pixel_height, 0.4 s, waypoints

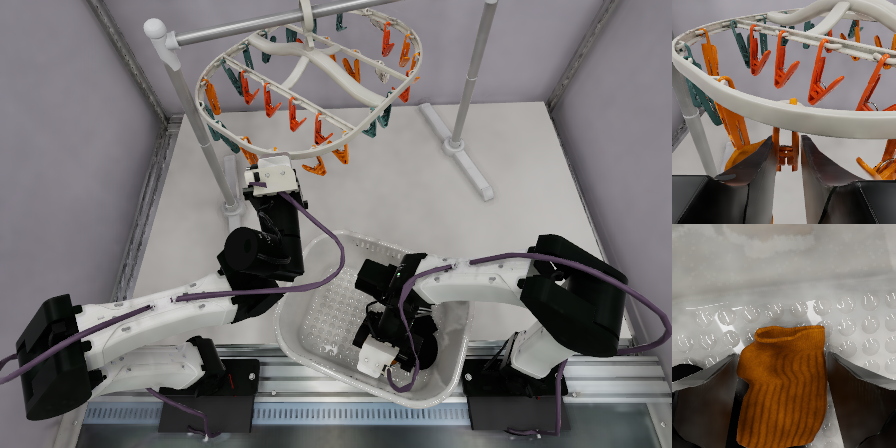R 64 834 162, -28 79 -55, -89 0 45, 64. L -122 505 403, -13 -21 97, 99 1 13, 18. Camera 856, -4 87 49, 100 4 0

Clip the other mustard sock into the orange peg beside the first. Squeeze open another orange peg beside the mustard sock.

R386354022499499499478 L276165350500500501482
